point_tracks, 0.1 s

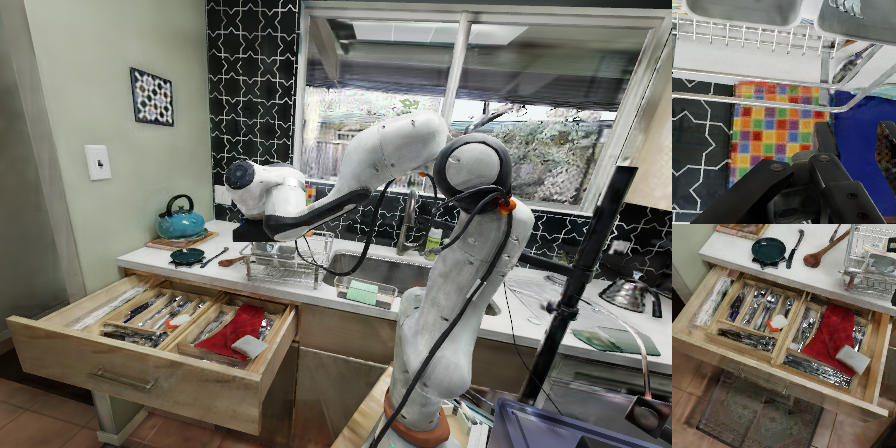R -233 6 851, -8 32 94, -100 -2 -8, 28. Camera 529, 10 -95 -29
0: (261.2, 213.1, 0.738)
1: (275.2, 226.0, 0.853)
2: (261.1, 225.7, 0.849)

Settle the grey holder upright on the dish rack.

0: (264.9, 210.7, 0.744)
1: (278.6, 231.1, 0.846)
2: (264.5, 230.1, 0.845)
